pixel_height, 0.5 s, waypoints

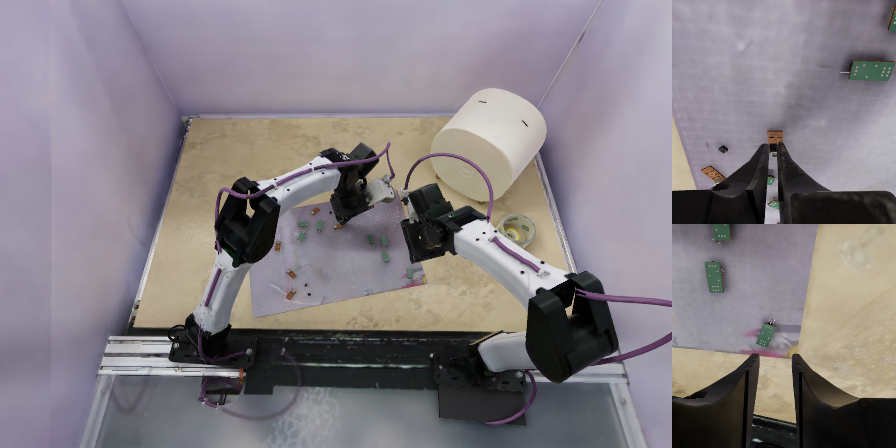R 175 835 374, -13 93 35, 96 3 27, 25. L -3 881 503, 20 98 7, 29 1 -96, 5. Camera 915, -3 87 48, 100 3 0

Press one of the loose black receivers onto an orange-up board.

R418255080500500500501 L344221027499500501495
